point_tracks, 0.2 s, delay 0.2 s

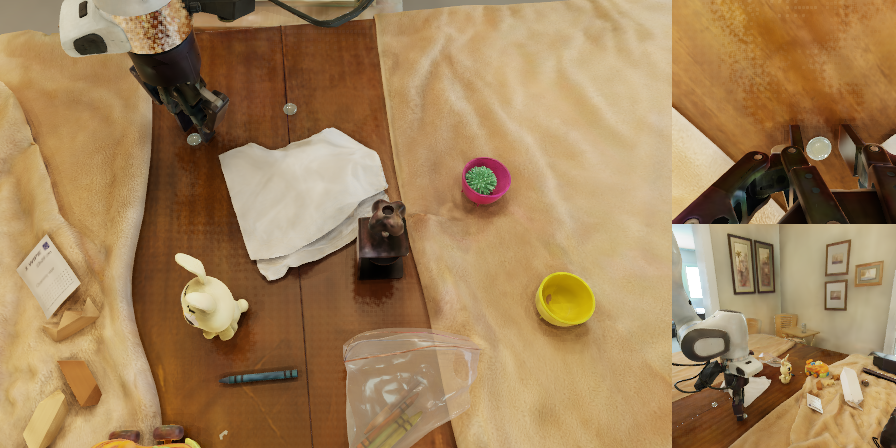R -191 -134 661, 1 45 89, 86 46 -24, 33. Camera 545, 0 -45 -89
0: (168.6, 61.1, 0.553)
1: (181.4, 118.7, 0.667)
2: (212.1, 134.6, 0.654)

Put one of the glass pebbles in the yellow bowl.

0: (167.0, 70.8, 0.556)
1: (188.8, 132.0, 0.666)
2: (200.4, 137.8, 0.661)
